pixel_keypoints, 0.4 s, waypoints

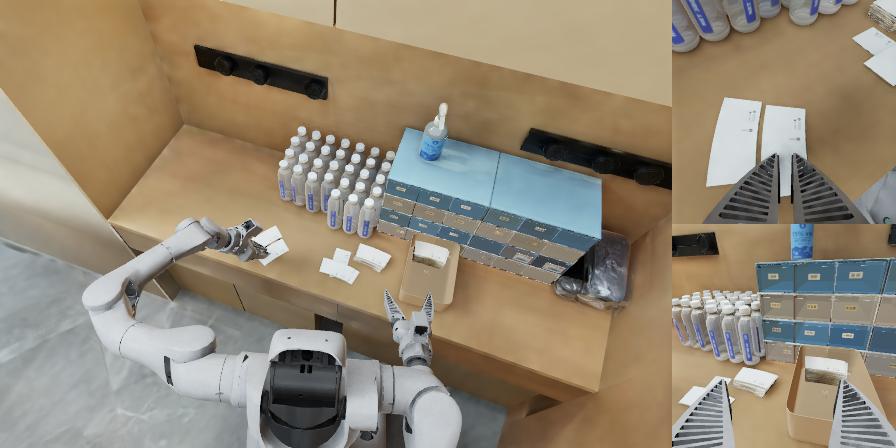R 214 212 1238, 4 -59 81, 100 8 1, 119. L -256 103 1497, 37 23 90, 60 68 -42, 13. Camera 1351, 3 -54 -84

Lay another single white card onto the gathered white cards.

L411535506433551504426538507
